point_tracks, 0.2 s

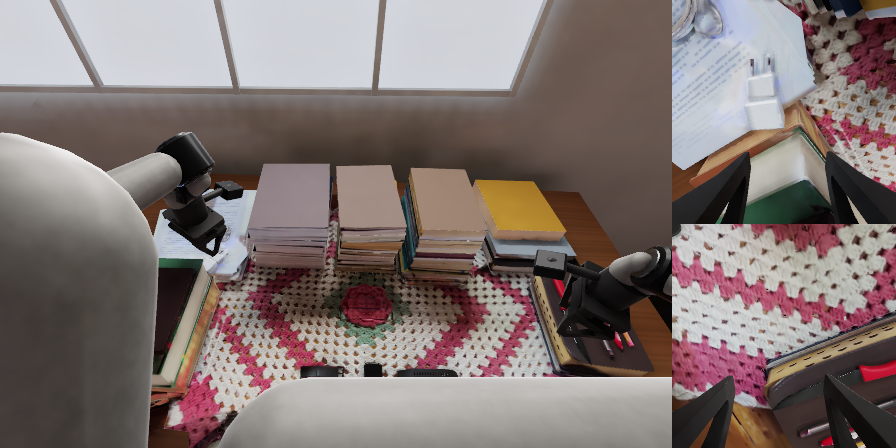R 397 161 572, -15 62 77, 49 -62 61, 57. L -269 44 683, -3 67 75, 80 46 -38, 48. Base. Camera 672, 0 -69 -72
0: (623.3, 283.5, 0.480)
1: (564.6, 335.8, 0.548)
2: (567.9, 300.2, 0.595)
10: (187.7, 203.8, 0.594)
11: (216.6, 253.4, 0.671)
12: (194.9, 237.5, 0.696)
base: (0.000, 0.000, 0.000)

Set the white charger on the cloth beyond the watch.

0: (623.3, 283.6, 0.480)
1: (564.5, 336.3, 0.548)
2: (567.9, 300.0, 0.595)
10: (187.0, 201.3, 0.599)
11: (216.3, 251.0, 0.674)
12: (194.2, 235.4, 0.701)
